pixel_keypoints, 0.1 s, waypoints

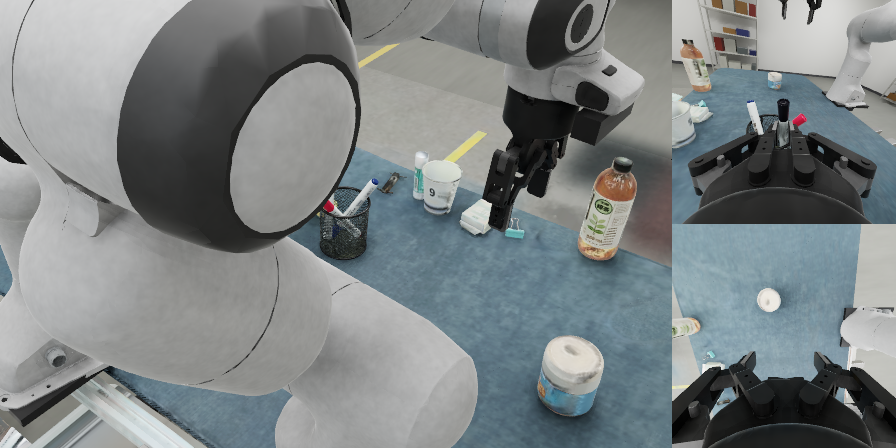R 212 -21 787, -3 80 60, -65 44 -62, 85. L -20 -69 1138, 56 73 -39, -76 26 -59, 14. Camera 766, 0 -79 -61

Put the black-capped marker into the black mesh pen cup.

L453369509478447506502435514
